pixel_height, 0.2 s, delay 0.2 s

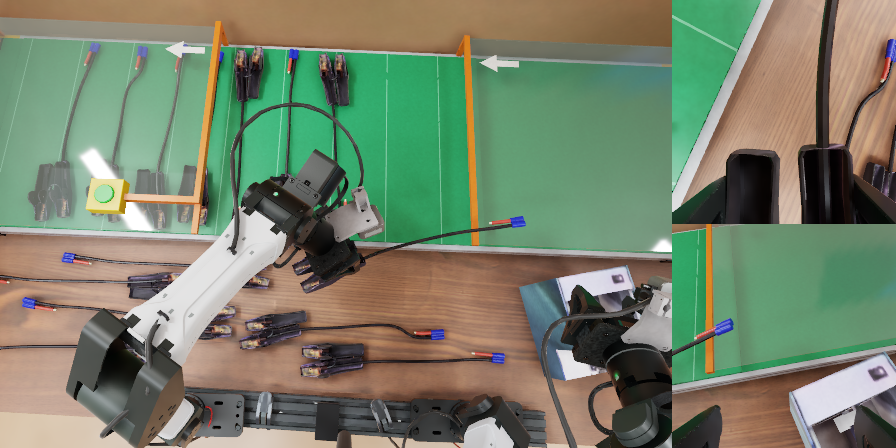R 365 572 43, 17 63 76, 97 1 -22, 65. L 31 734 131, 49 86 -15, 36 -35 -86, 56. Camera 858, 2 97 25, 100 -2 0

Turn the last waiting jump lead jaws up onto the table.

R609303279498502500501 L348271090526531512485
